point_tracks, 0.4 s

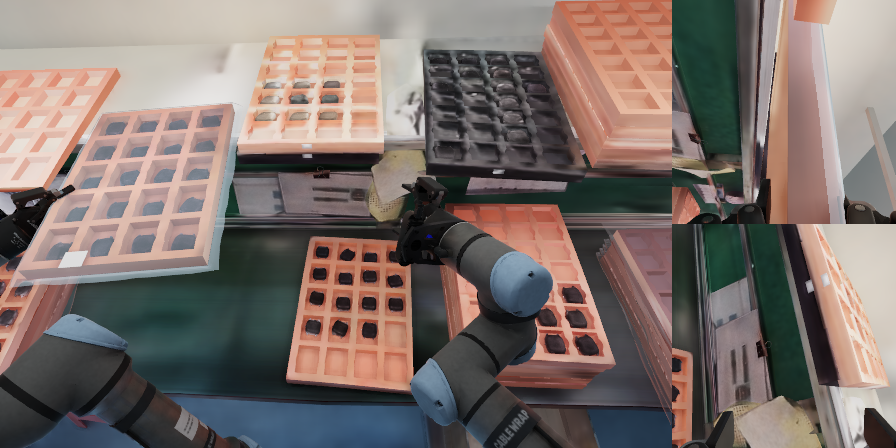R 125 -32 802, -40 -38 84, 15 -93 -35, 88. L -566 -59 903, 71 -60 36, -19 -66 -73, 41. Camera 1138, -5 -64 -76
0: (438.2, 231.9, 0.702)
1: (395.1, 233.1, 0.821)
2: (406.6, 180.7, 0.784)
10: (21.0, 230.5, 0.860)
11: (66.1, 186.8, 0.880)
12: (84.3, 206.7, 0.925)

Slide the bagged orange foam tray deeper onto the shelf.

0: (341.8, 247.6, 0.712)
1: (307.4, 239.1, 0.824)
2: (304.6, 191.9, 0.764)
10: (20.9, 230.6, 0.860)
11: (72.1, 193.4, 0.895)
12: (78.6, 200.6, 0.911)
